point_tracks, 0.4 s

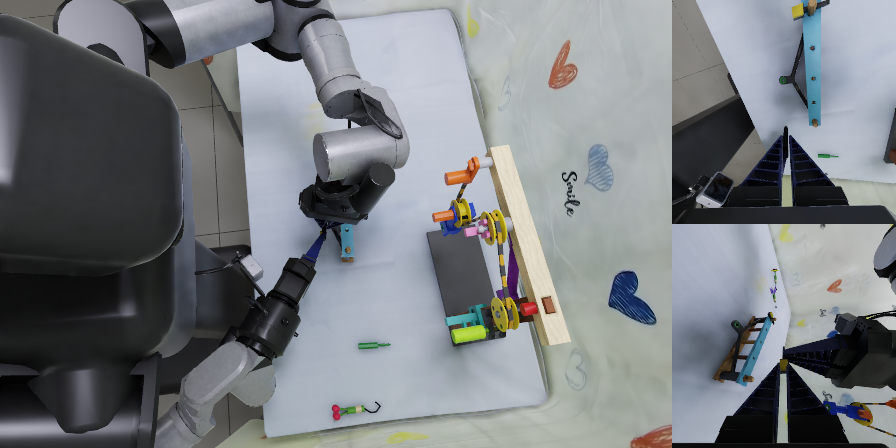R -30 28 827, 36 -78 51, 21 -46 -86, 11. L -20 0 834, -20 31 93, 98 15 16, 11. Camera 970, 0 -27 -96
0: (295.2, 291.8, 0.766)
1: (319.0, 242.0, 0.840)
2: (321.9, 235.2, 0.814)
10: (338.1, 202.0, 0.722)
11: (333.6, 225.3, 0.836)
12: (317.9, 223.0, 0.831)

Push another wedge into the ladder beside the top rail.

0: (295.2, 291.8, 0.766)
1: (319.5, 240.8, 0.836)
2: (321.4, 236.4, 0.819)
10: (338.8, 201.4, 0.723)
11: (337.1, 225.2, 0.838)
12: (315.0, 221.9, 0.831)
